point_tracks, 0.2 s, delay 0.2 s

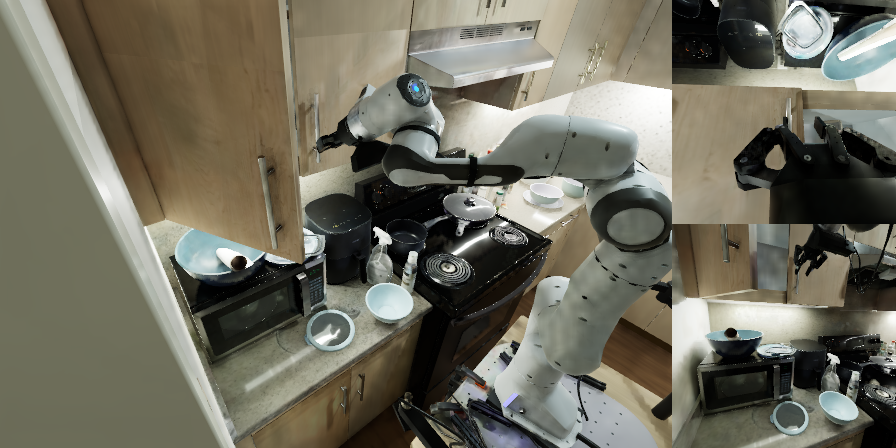R -21 -215 897, -49 9 87, -80 36 -49, 50. Camera 1061, 0 -81 -58
0: (351.4, 131.5, 0.794)
1: (338.2, 143.2, 0.915)
2: (317.9, 149.3, 0.880)

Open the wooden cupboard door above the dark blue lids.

0: (354.8, 127.2, 0.804)
1: (340.5, 138.3, 0.924)
2: (320.4, 144.0, 0.889)
